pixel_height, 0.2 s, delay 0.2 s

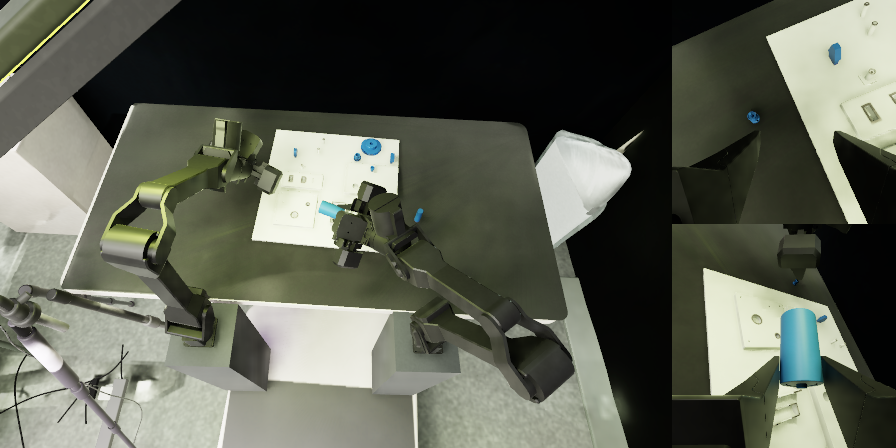R 16 763 432, -60 48 64, 33 -58 74, 26. L -201 812 604, 18 76 62, 89 15 -44, 55. Camera 887, 1 88 47, 100 -1 0

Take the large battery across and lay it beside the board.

R327214149530466483474 L270186108540563519499
